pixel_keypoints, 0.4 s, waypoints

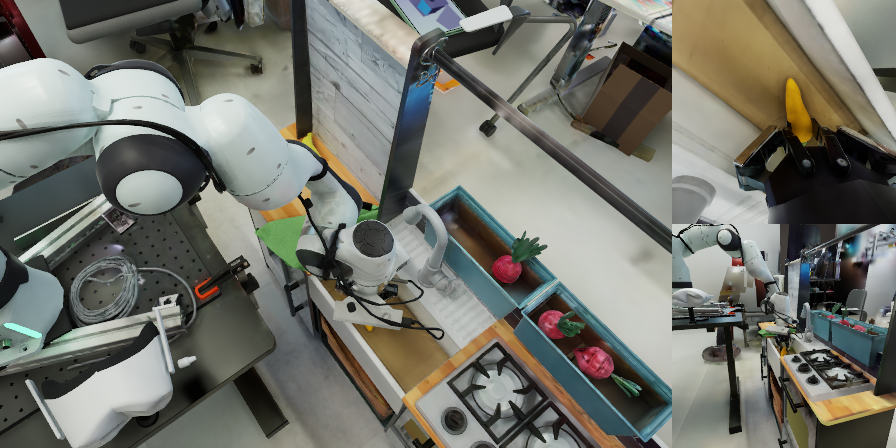R 68 175 1100, 2 44 90, -99 -12 8, 35. Camera 970, -1 -50 -87

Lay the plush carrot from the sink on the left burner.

R531586501534612502524611499
